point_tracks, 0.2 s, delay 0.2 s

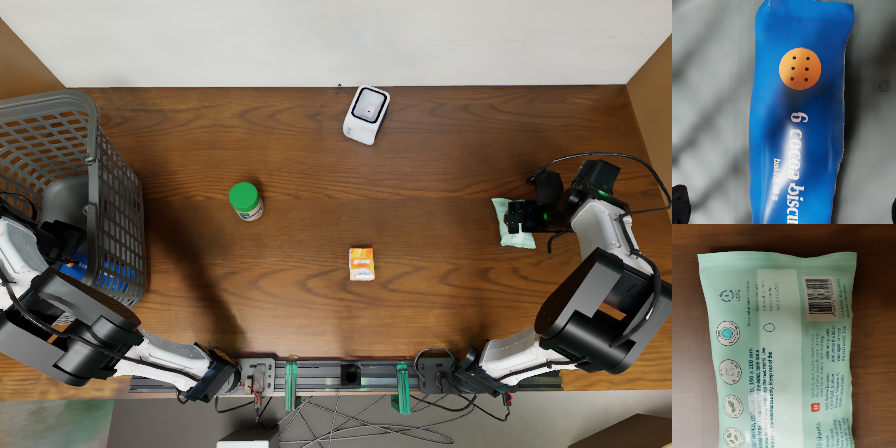R 433 -12 858, -1 2 100, 100 -2 1, 89. L -549 75 772, -23 28 93, 29 -89 34, 76. Camera 871, 0 -35 -94
0: (557.8, 216.5, 0.738)
1: (502.5, 219.3, 0.857)
2: (550.0, 218.3, 0.858)
10: (38.5, 247.5, 0.660)
11: (80.6, 239.4, 0.789)
12: (55.5, 282.9, 0.756)

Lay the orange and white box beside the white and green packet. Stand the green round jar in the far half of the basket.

0: (557.5, 213.1, 0.695)
1: (500.1, 215.5, 0.816)
2: (551.0, 214.2, 0.814)
10: (9.6, 228.0, 0.586)
11: (59.5, 215.6, 0.713)
12: (30.0, 262.9, 0.686)
